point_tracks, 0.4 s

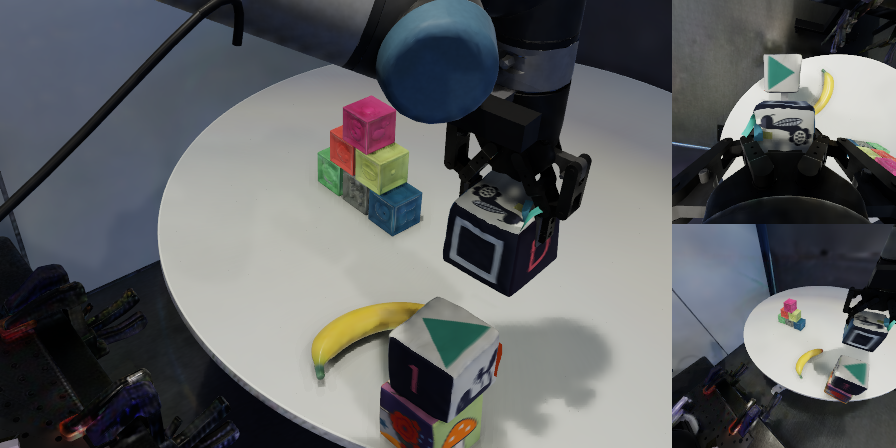R 164 -7 783, 1 79 62, -75 -41 53, 69. Camera 719, 0 -79 -62
0: (521.4, 108.7, 0.708)
1: (544.7, 235.2, 0.759)
2: (466.6, 198.5, 0.806)

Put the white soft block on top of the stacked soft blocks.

0: (499.8, 128.0, 0.686)
1: (506.3, 247.8, 0.748)
2: (463.4, 226.2, 0.773)
